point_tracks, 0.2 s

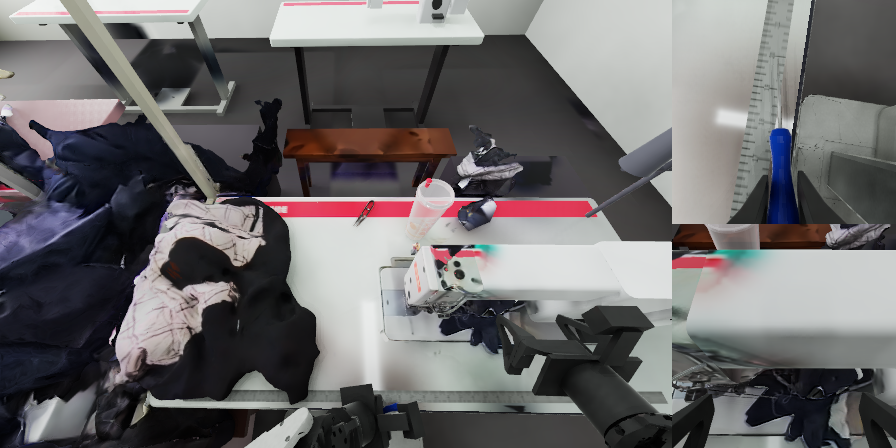R 305 154 375, 3 -38 93, 100 1 -3, 89. L 92 366 473, 57 36 74, 14 84 -52, 17. Camera 622, -2 -51 -86
0: (612.3, 406.4, 0.264)
1: (496.7, 322.3, 0.376)
2: (568.9, 323.8, 0.373)
10: (350.7, 426.6, 0.385)
11: (385.3, 422.9, 0.463)
12: (380.6, 399.2, 0.483)

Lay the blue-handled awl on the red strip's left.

0: (610.1, 407.4, 0.264)
1: (495.3, 323.1, 0.377)
2: (567.4, 324.6, 0.373)
10: (351.9, 432.8, 0.352)
11: (387.1, 420.8, 0.437)
12: (384.4, 407.1, 0.447)
